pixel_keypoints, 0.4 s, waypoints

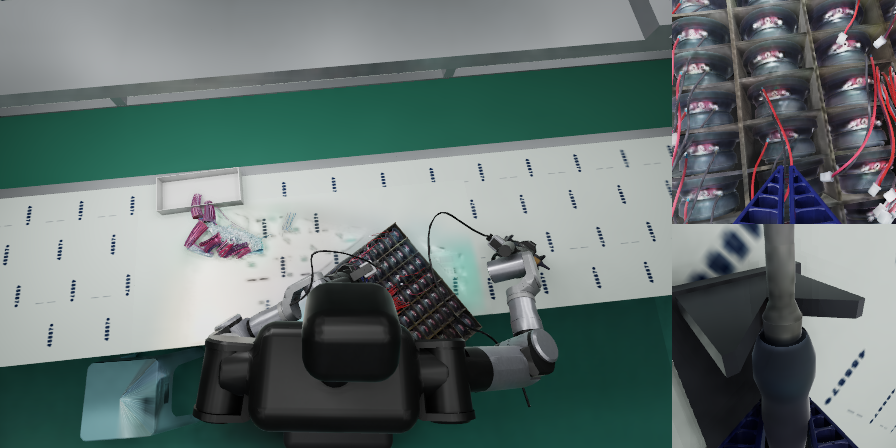R 651 100 1330, 47 -11 88, 47 -81 -35, 25. L 98 183 1269, 54 -5 84, 50 82 -27, 6. Camera 1337, 0 -30 -96

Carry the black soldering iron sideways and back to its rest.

R690549466689542465693535472 L511592500530585501528579499
